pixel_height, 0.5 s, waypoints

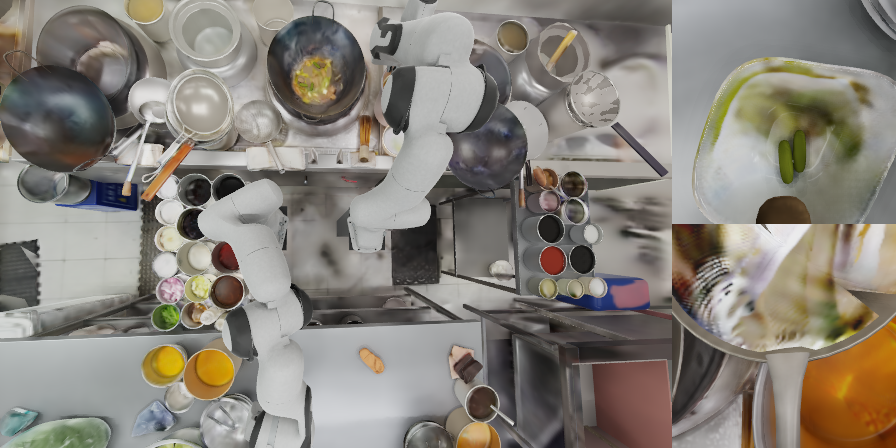R 300 813 701, 0 100 5, 100 0 -2, 11. L -154 903 -657, 0 100 0, -93 0 36, 14. Camera 1053, 8 99 7, 100 -8 0

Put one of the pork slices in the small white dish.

R392069240500500500489 L280398101500500500501
